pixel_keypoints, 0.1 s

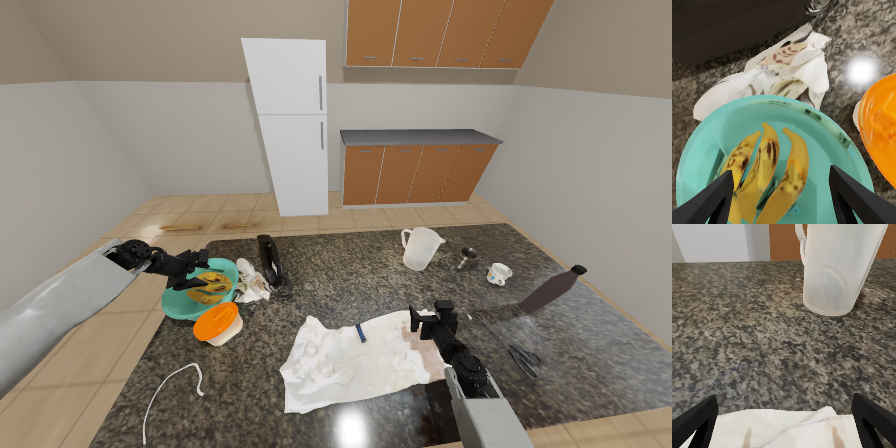R 301 287 637, -3 -31 95, 100 -1 2, 90. L -444 174 638, 33 47 82, 27 79 -55, 62. Base. Camera 743, 1 -77 -64

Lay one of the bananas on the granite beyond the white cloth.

R608673500574627500603625500 L332561510366596504370566500 B500500500
